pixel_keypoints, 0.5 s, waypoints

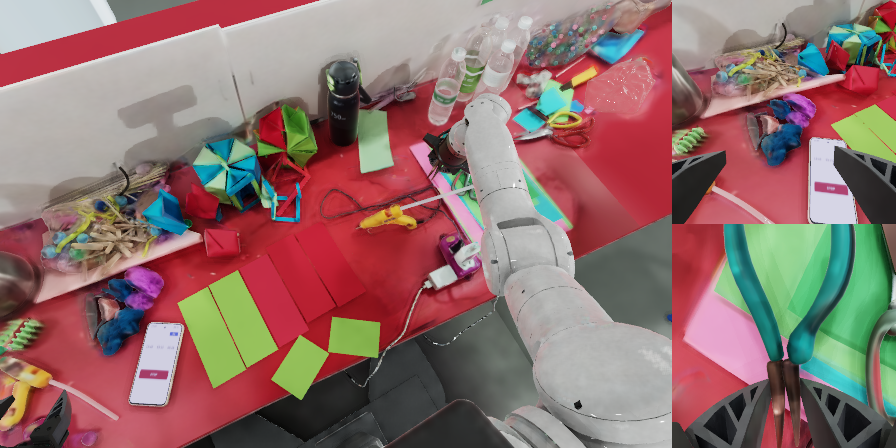R 262 -145 1029, -9 19 98, 81 59 -4, 20. L -464 274 612, -7 -46 88, 100 -8 4, 90. Camera 892, 0 -44 -90

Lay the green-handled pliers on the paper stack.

R624396499602419497607425498
